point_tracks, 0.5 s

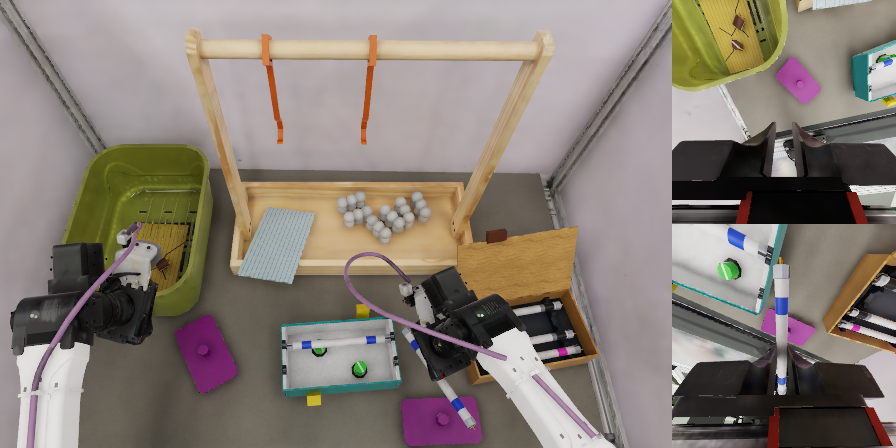R 183 268 872, -17 43 89, 90 -30 32, 15. L -337 174 819, 10 10 99, 97 23 -12, 26. Camera 1050, 1 -50 -86
0: (462.9, 358.8, 0.765)
1: (428.2, 374.3, 0.866)
2: (444.3, 366.5, 0.877)
10: (98.9, 334.1, 0.701)
11: (152.3, 328.6, 0.817)
12: (127.6, 321.8, 0.822)

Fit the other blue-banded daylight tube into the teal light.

0: (431.8, 348.9, 0.767)
1: (397.9, 374.8, 0.856)
2: (403.2, 366.5, 0.868)
10: (99.0, 334.1, 0.701)
11: (152.5, 329.0, 0.817)
12: (127.8, 322.2, 0.822)
